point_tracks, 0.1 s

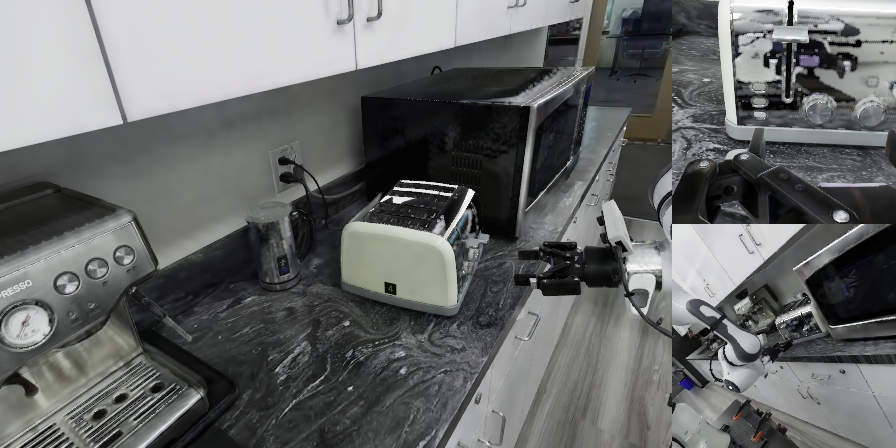R 347 83 783, -86 6 50, 43 -44 79, 83. Camera 530, -8 -89 -44
0: (588.3, 266.6, 0.723)
1: (513.1, 281.8, 0.743)
2: (517.4, 253.5, 0.824)

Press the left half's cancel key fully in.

0: (592.4, 266.6, 0.719)
1: (516.7, 281.0, 0.738)
2: (520.5, 253.3, 0.820)
